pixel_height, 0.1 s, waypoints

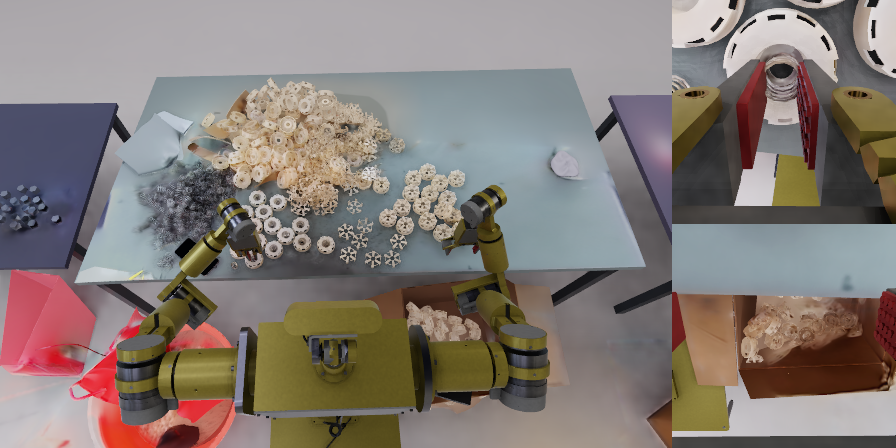R 424 1243 540, 1 100 -2, 100 -1 5, 83. L -292 1325 557, 1 100 0, 99 -1 15, 16. Camera 1367, 0 89 46, 100 0 0

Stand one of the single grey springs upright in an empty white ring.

R460252123 L253257037501499500502
